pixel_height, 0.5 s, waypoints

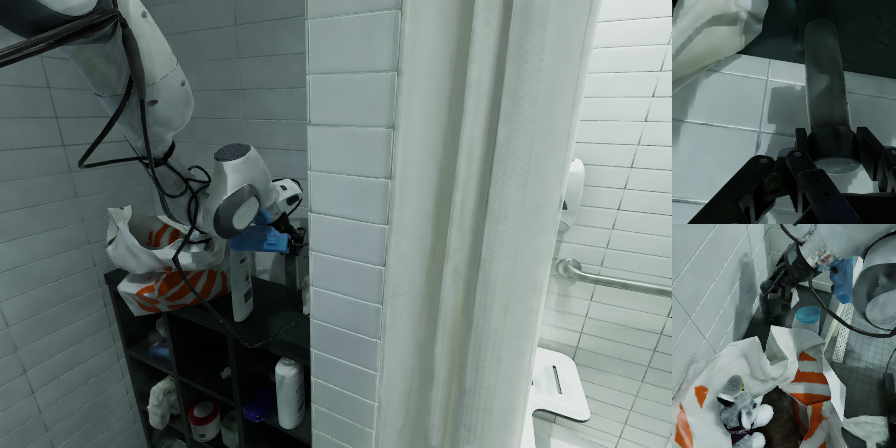R -119 350 789, 21 83 52, -96 7 28, 37. Camera 502, 0 33 94, 100 -1 0

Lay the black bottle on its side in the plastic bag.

R272203307480530518463
